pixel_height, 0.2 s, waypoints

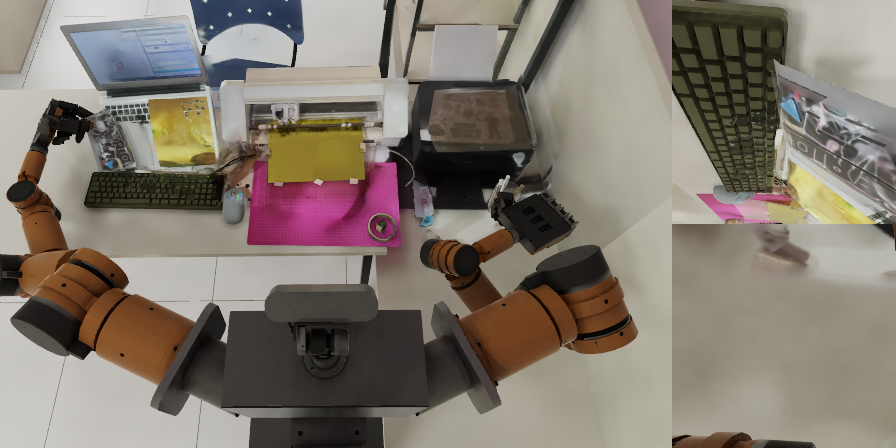R 497 1172 557, -7 99 12, -99 -8 11, 65, tips -95 -71 152, -113 -137 154, -89 -156 152, -37 -91 43, -19 -109 34. L -758 1180 906, 84 52 13, -44 53 72, 0, tips -101 88 133, -89 101 134, -43 77 102, -37 91 43, -18 109 35. Camera 1391, -1 90 43, 100 1 0

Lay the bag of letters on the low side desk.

R521224219500500500499t500501501i501501500m500500500r500500499l500500500 L091125234500500501500t500500500i500500500m500500500r500500500l500500500
